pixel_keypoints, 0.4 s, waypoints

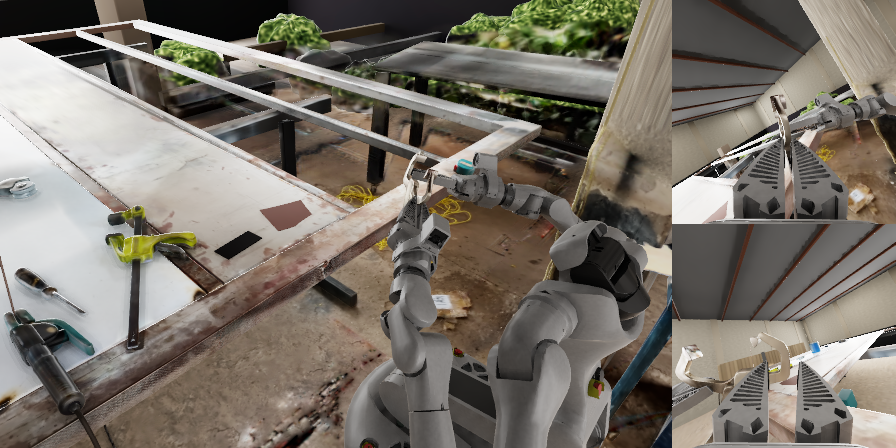R 204 -130 1156, -97 -20 -16, -10 -28 95, 53. L 186 -47 1022, 18 -61 77, 86 48 18, 11. Camera 641, 0 -84 -55

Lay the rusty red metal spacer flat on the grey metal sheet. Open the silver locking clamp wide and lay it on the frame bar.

R614435498573421514570418482 L578519500584472499577467501
